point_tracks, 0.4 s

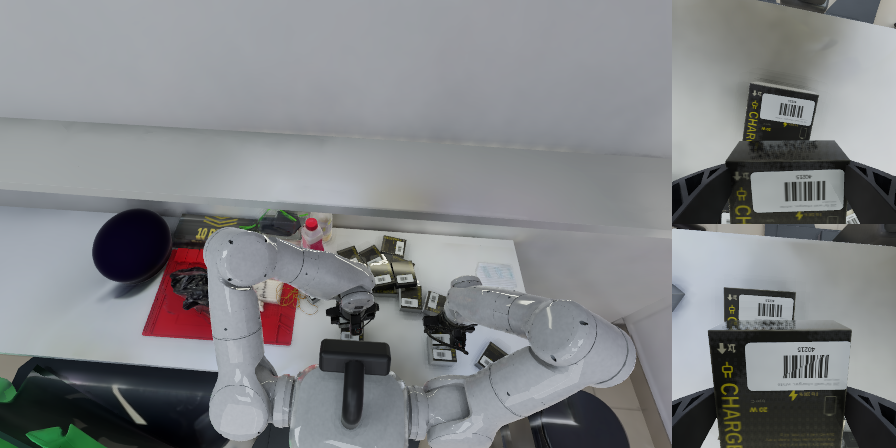R 316 312 1077, -1 55 84, -100 -1 -1, 74. L 44 290 1094, -1 54 84, -99 9 -7, 74. Camera 1226, 1 -55 -84
0: (453.5, 315.3, 0.977)
1: (457.8, 328.9, 1.078)
2: (426.4, 328.8, 1.077)
10: (352.5, 306.1, 0.994)
11: (335.2, 321.9, 1.091)
12: (365.9, 318.4, 1.098)

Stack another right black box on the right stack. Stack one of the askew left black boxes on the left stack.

0: (456.0, 321.2, 0.990)
1: (453.2, 334.6, 1.090)
2: (435.8, 334.0, 1.091)
10: (353.7, 313.7, 1.002)
11: (342.9, 327.3, 1.102)
12: (360.3, 326.6, 1.103)
